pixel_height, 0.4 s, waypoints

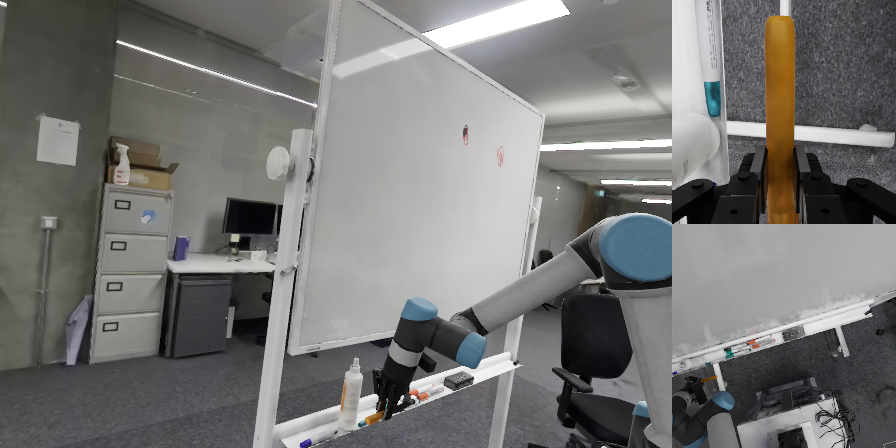R 191 492 893, -13 98 17, 62 22 -75, 14. Camera 576, 1 5 100, 99 -14 0

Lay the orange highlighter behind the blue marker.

R337423075500500500486
